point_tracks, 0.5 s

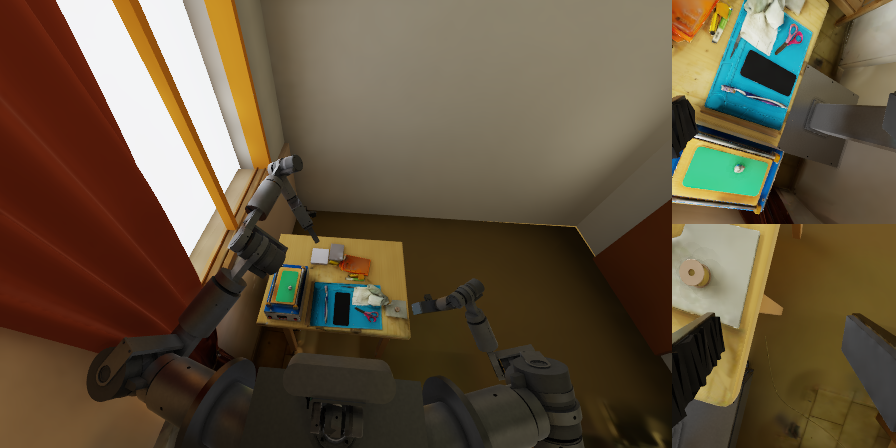R 396 391 1231, -12 40 91, 98 -7 16, 60. L -92 44 1095, 42 79 44, 30 34 -89, 96. Camera 1277, 1 -65 -76
0: (434.3, 306.2, 1.122)
1: (414.3, 310.5, 1.224)
2: (430.6, 308.3, 1.237)
10: (299.1, 210.8, 1.043)
11: (316.6, 240.4, 1.044)
12: (310.3, 229.8, 1.147)

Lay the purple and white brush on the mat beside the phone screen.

done
